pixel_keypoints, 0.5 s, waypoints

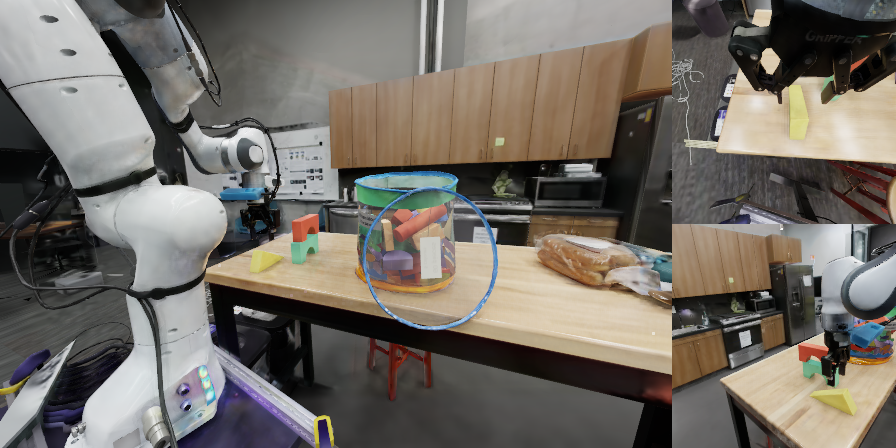R -248 48 822, 4 98 21, 94 4 -35, 70. Camera 308, -4 -98 -21

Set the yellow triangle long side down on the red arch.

R425500520420550517439553522
